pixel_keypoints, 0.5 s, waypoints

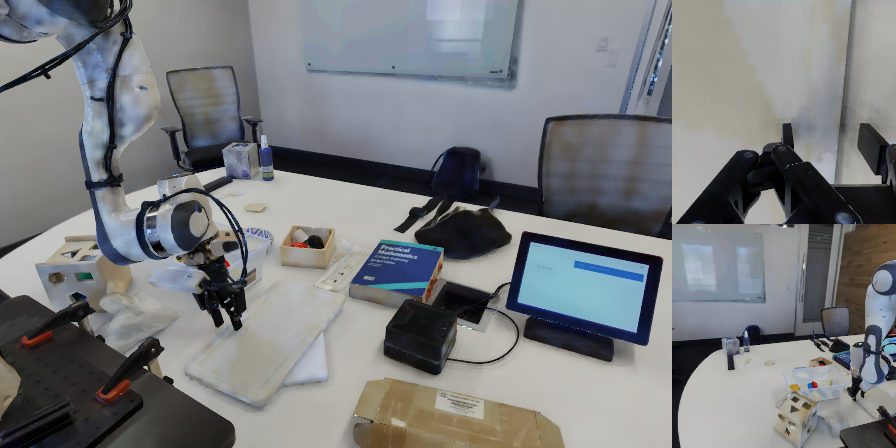R -240 222 934, 20 92 34, -85 -1 52, 53. Camera 642, -3 -89 -45

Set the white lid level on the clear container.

R379586507405659511384651507
